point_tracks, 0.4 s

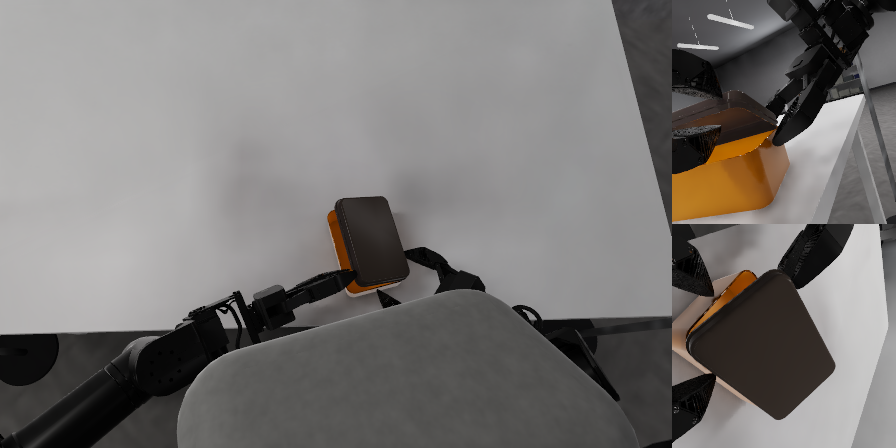R 100 90 845, -69 -31 66, 55 -81 20, 78. L 21 87 783, 90 -35 27, -28 4 96, 25. Camera 885, 0 -29 -96
0: (443.7, 298.9, 0.766)
1: (375.5, 294.1, 0.835)
2: (403.2, 250.8, 0.855)
10: (283.9, 302.0, 0.750)
11: (344.2, 273.6, 0.804)
12: (352.0, 275.2, 0.761)

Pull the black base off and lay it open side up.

0: (442.4, 300.0, 0.767)
1: (374.6, 294.9, 0.835)
2: (401.4, 252.7, 0.855)
10: (285.0, 299.2, 0.767)
11: (349.7, 276.8, 0.805)
12: (351.8, 273.1, 0.761)
